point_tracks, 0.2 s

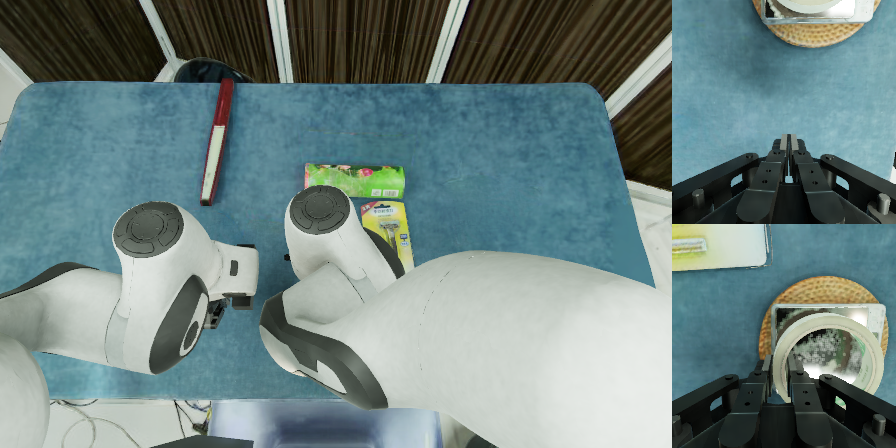R -25 118 774, -2 41 91, 2 91 -41, 12. L -198 131 735, -2 39 92, 1 92 -39, 1. Camera 829, 1 -38 -92
0: (321.4, 267.5, 0.665)
1: (322.1, 280.1, 0.781)
2: (322.2, 297.0, 0.768)
10: (203.4, 281.2, 0.625)
11: (221.4, 305.5, 0.731)
12: (222.5, 293.3, 0.739)

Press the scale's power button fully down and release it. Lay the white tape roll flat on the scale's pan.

0: (324.2, 274.9, 0.676)
1: (325.0, 287.1, 0.791)
2: (324.9, 298.0, 0.783)
10: (203.4, 281.9, 0.623)
11: (221.5, 305.7, 0.729)
12: (222.7, 294.0, 0.737)
